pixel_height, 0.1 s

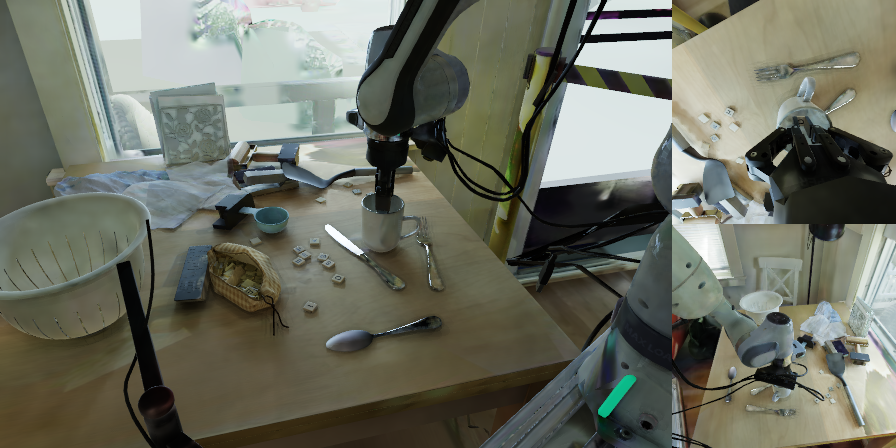R 93 485 785, 1 100 -1, -15 -1 -99, 17. Camera 558, 0 54 84, 100 0 0

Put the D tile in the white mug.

R385209086500501500512
